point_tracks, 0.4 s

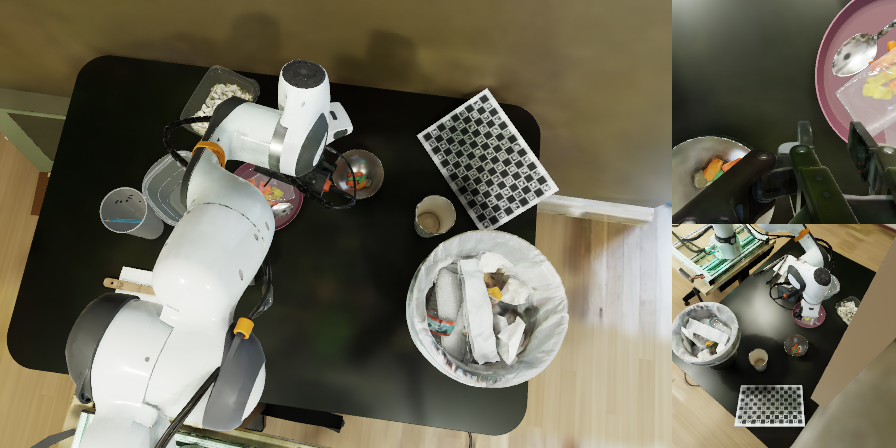R -69 -101 1097, -5 39 92, -93 -36 10, 30. Camera 1188, 0 -22 -98
0: (304.5, 149.1, 0.987)
1: (315.2, 182.0, 1.095)
2: (294.3, 174.0, 1.100)

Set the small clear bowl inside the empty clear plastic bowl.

0: (318.7, 142.8, 0.977)
1: (332.1, 167.7, 1.091)
2: (309.4, 165.9, 1.093)
